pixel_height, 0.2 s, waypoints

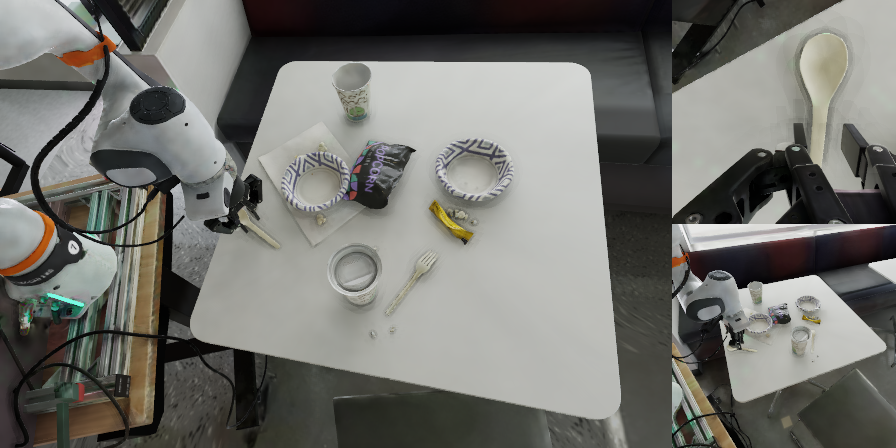R -306 692 382, -1 100 0, 64 1 77, 32. Camera 733, -15 88 46, 99 17 0

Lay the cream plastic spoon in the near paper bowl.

R248222040500500500499
